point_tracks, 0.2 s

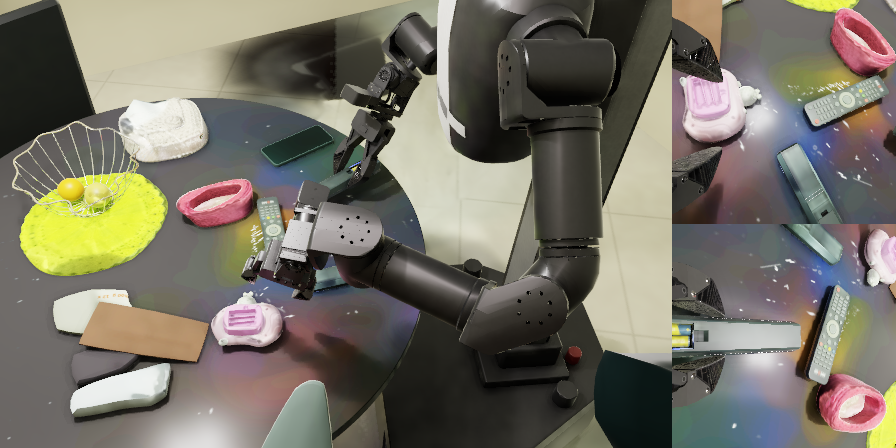R 18 -102 1499, -46 82 35, -61 -58 55, 43. L -113 117 1199, -24 36 90, 93 34 12, 70. Camera 1060, 0 -69 -72
0: (369.2, 134.1, 1.458)
1: (352.6, 187.0, 1.482)
2: (335.7, 172.1, 1.517)
10: (285.5, 268.6, 1.091)
11: (297.1, 296.2, 1.205)
12: (250.8, 280.0, 1.194)

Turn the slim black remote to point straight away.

0: (367.8, 134.1, 1.457)
1: (342.1, 179.4, 1.498)
2: (338.0, 174.2, 1.511)
10: (288.2, 259.5, 1.105)
11: (301.6, 293.5, 1.211)
12: (258.0, 272.2, 1.212)
